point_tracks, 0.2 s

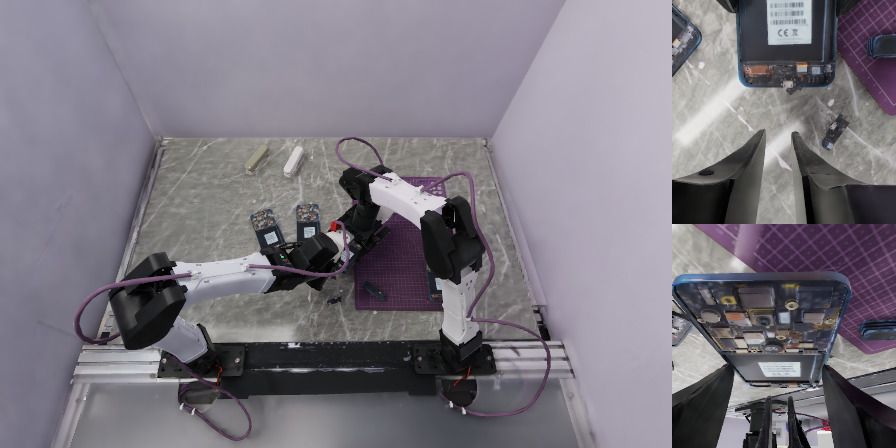R 38 67 1002, -12 61 78, 74 58 -34, 71. L -35 124 953, 38 -1 93, 74 60 -30, 23. Camera 954, 3 -52 -85
0: (357.1, 221.2, 0.909)
1: (337.5, 238.5, 1.018)
2: (362.7, 258.8, 0.987)
10: (300.8, 278.6, 0.842)
11: (328.5, 277.2, 0.947)
12: (316.4, 266.8, 0.960)

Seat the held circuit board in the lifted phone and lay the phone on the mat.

0: (379.7, 210.4, 0.928)
1: (363.7, 234.8, 1.027)
2: (379.8, 243.2, 1.013)
10: (307.8, 284.8, 0.829)
11: (334.8, 273.9, 0.936)
12: (314.5, 264.4, 0.948)
